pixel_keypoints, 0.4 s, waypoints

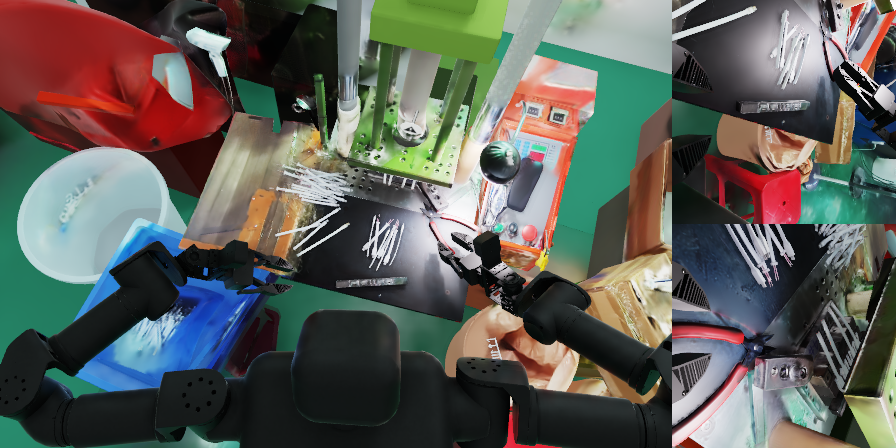R 286 46 1173, -42 -43 80, 86 -49 18, 35. L -115 126 1074, 83 21 52, 0 93 -37, 36. Camera 1146, -2 -37 -93

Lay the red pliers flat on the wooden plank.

R637559515597534513617516514 L403568500451600499452562501
